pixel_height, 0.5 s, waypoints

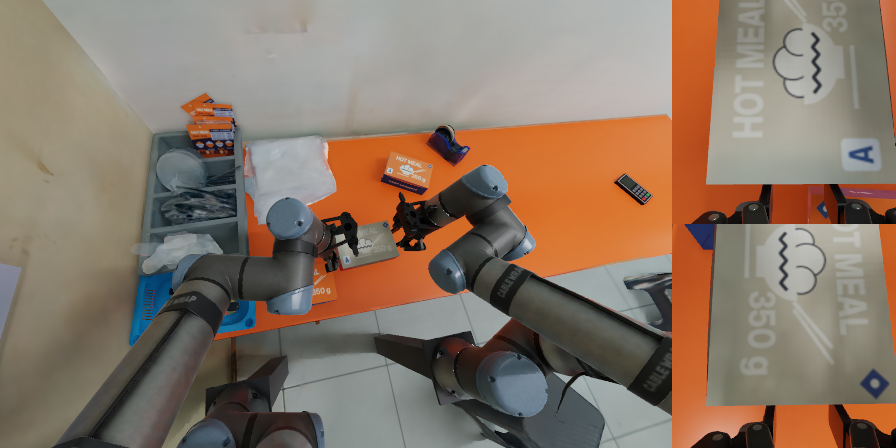R 238 664 238, -33 94 -8, -24 -1 97, 41. L 52 663 190, 33 94 8, 25 0 -97, 40. Camera 777, 8 92 39, 100 -9 0

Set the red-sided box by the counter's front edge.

R403249112500497500499 L341262114500503499501
